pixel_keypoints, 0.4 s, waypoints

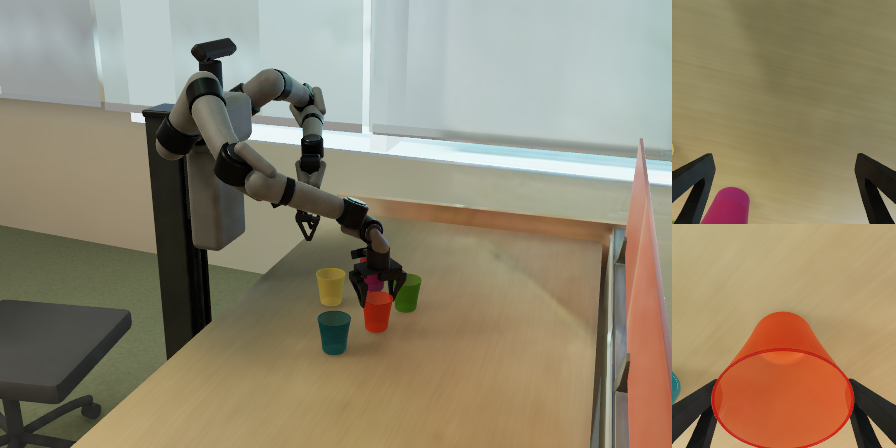R 100 184 1786, 0 94 34, 91 -14 40, 78. L -72 20 2083, 0 94 34, 8 -34 94, 89. Camera 863, 0 -94 -34

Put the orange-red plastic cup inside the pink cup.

R542524506526597508556588505 L474451500477500502473522498
